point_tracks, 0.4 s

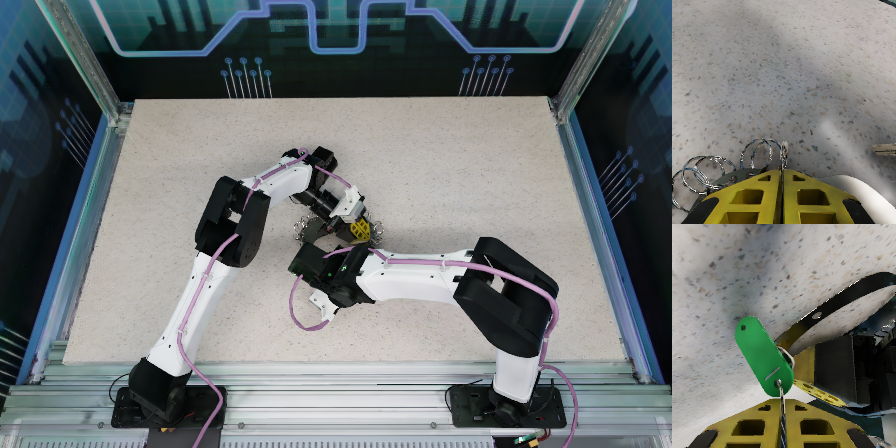R 37 78 982, 12 -16 98, -78 -62 -1, 3. L 63 29 1067, 78 61 13, -51 74 -43, 3. Camera 953, -1 -50 -86
0: (348.6, 279.3, 0.865)
1: (358.9, 266.5, 0.982)
2: (349.9, 259.3, 0.982)
10: (321.7, 203.3, 1.052)
11: (362.0, 241.1, 1.062)
12: (367.1, 233.4, 1.072)

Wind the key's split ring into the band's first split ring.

0: (330.8, 296.1, 0.845)
1: (358.7, 273.4, 0.949)
2: (350.4, 267.4, 0.952)
10: (321.7, 203.3, 1.052)
11: (362.4, 240.7, 1.062)
12: (366.8, 233.8, 1.071)
